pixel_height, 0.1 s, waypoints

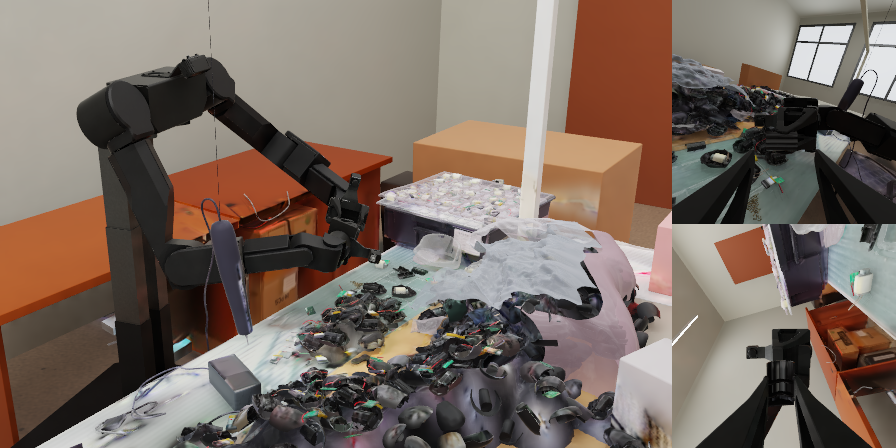R 36 662 1775, 33 0 94, -26 96 9, 22. L 36 655 1834, 9 -18 -98, -96 -26 -4, 54. Camera 804, 0 34 94, 100 0 0

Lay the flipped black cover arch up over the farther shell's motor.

R351228145502500500495 L350219151500501499499
